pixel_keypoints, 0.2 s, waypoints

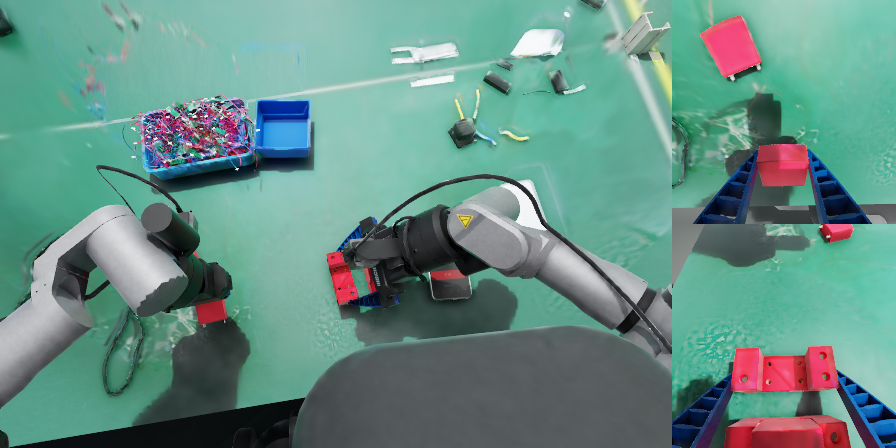R 23 91 846, -67 37 64, -23 -93 29, 90. L -213 126 793, 4 29 96, 98 -21 2, 45. Camera 873, 0 -30 -95

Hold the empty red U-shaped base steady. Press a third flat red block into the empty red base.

R564543500518604507509549493 L366622480400607487388606491
